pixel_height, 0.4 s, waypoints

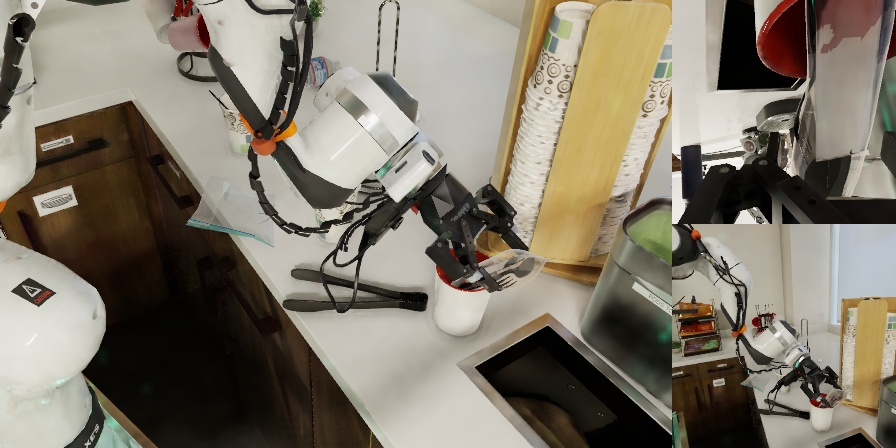R 231 614 605, 69 55 -47, 64 -15 76, 75. Camera 768, 0 66 75, 100 0 0

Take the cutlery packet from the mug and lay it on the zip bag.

R507269156500500500499
